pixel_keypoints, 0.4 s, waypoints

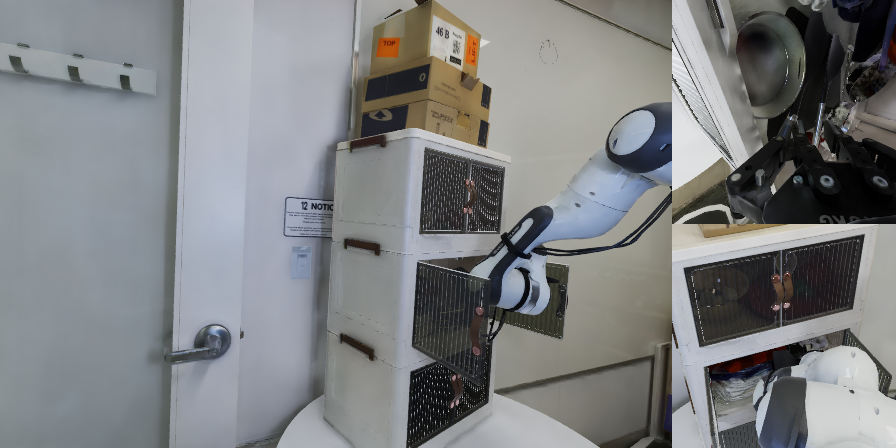R 386 269 1018, -24 66 71, -28 -75 60, 28. Camera 628, 5 -100 -4

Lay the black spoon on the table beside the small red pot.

R647597479630639477623622473
